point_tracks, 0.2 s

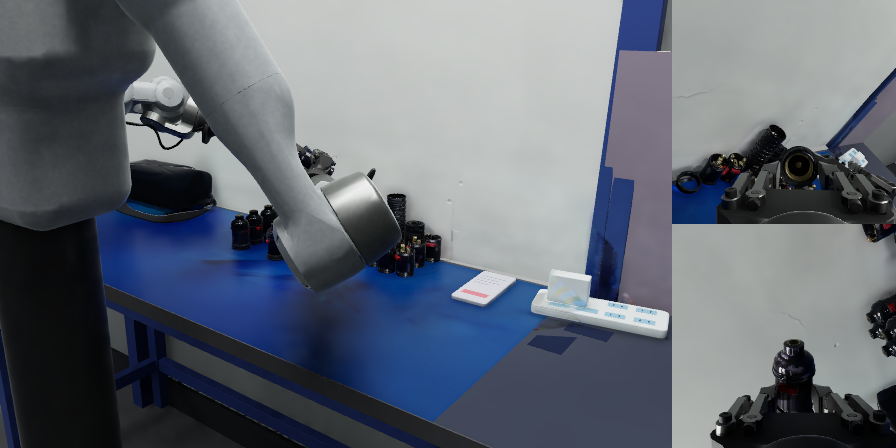R -50 -124 1291, -11 -39 92, -46 84 30, 34. L -75 -141 1296, 94 34 2, 13 -29 -95, 39. Camera 475, 0 -95 -31
0: (315.8, 180.8, 1.181)
1: (317.0, 149.1, 1.283)
2: (304.7, 172.9, 1.299)
10: (241.2, 132.2, 1.293)
11: (299.4, 146.8, 1.267)
12: (297.3, 158.5, 1.324)

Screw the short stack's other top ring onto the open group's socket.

0: (316.5, 179.1, 1.181)
1: (315.9, 150.3, 1.285)
2: (306.8, 167.8, 1.297)
10: (247.3, 121.7, 1.299)
11: (300.7, 146.5, 1.274)
12: (299.0, 155.6, 1.318)
